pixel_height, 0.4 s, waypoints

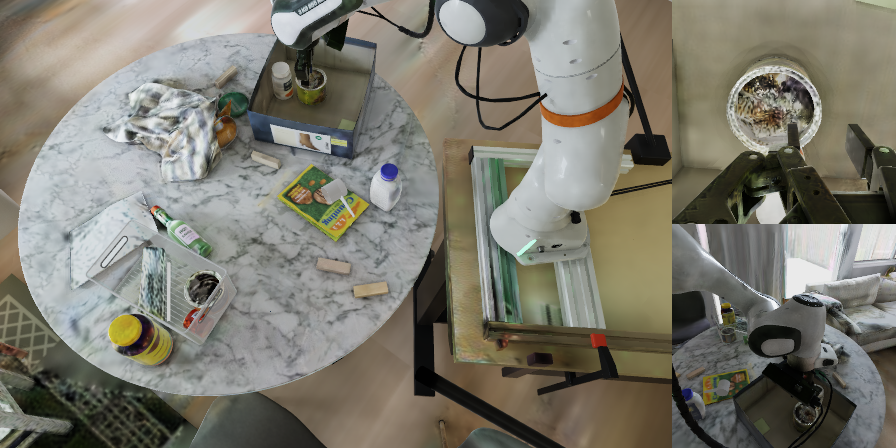R -73 881 870, 0 100 0, -15 0 -99, 40. Camera 992, 0 89 45, 100 0 0

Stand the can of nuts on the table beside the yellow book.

R309092051500500500499
